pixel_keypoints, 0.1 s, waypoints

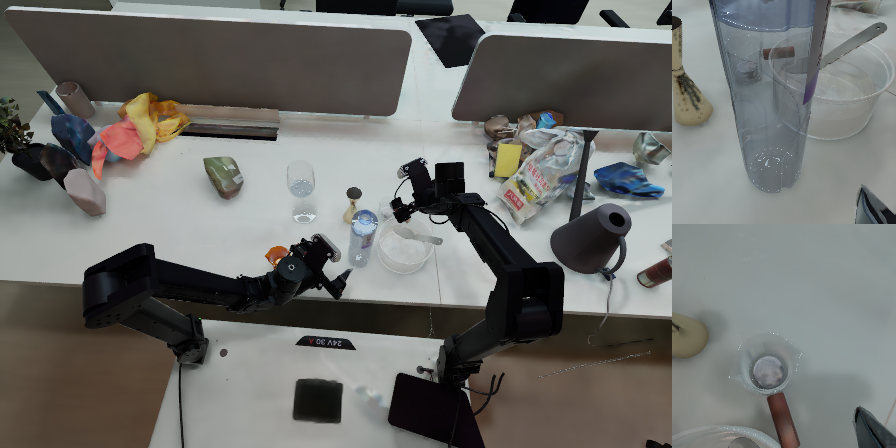R 186 -69 932, -37 -14 92, 86 -43 28, 87. L 2 85 862, 69 -33 64, 66 65 -37, 87. Camera 897, 2 -53 -85

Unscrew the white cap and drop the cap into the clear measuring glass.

R599467498552476495586448499 L464583500517576499486529502
